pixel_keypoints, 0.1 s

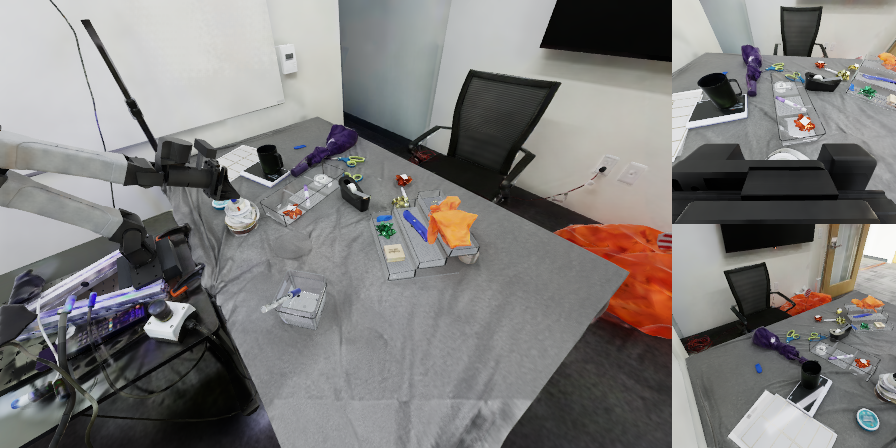R -324 -94 837, 67 -3 74, 66 48 -58, 35. Camera 610, -6 -74 -67

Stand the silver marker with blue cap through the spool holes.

R356449491394447487400455493
